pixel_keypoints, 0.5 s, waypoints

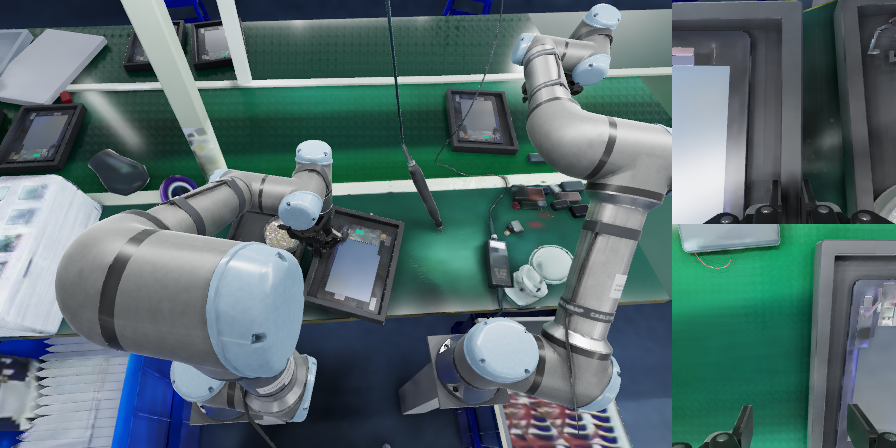R 649 -402 1194, -4 35 93, -100 -9 -1, 67. L -49 76 972, -1 72 70, -97 -18 17, 16. Camera 936, 0 -52 -85

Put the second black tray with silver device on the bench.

R719277500708319500685315500 L481500500478546498486548501
